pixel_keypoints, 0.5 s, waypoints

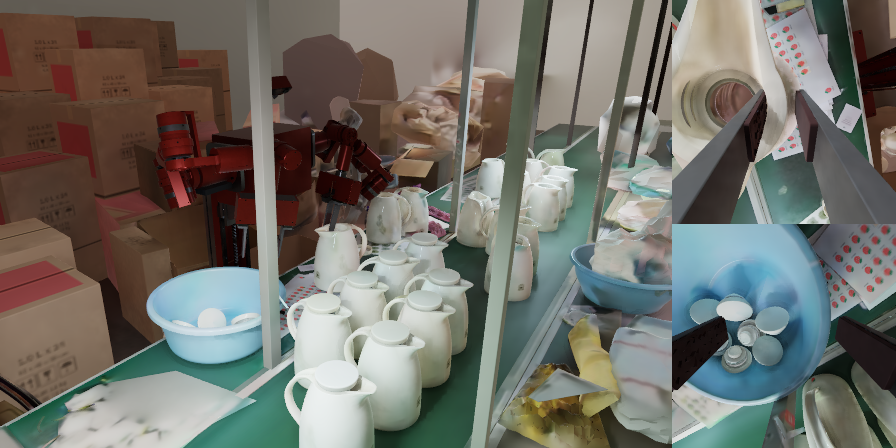R -210 79 1394, -18 90 40, 94 3 34, 90. L -23 8 1624, -22 96 15, -65 -26 71, 21. Camera 794, 0 -94 -34

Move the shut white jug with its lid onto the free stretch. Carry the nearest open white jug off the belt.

R411538501392597504429591500 L490466487480518480485521490
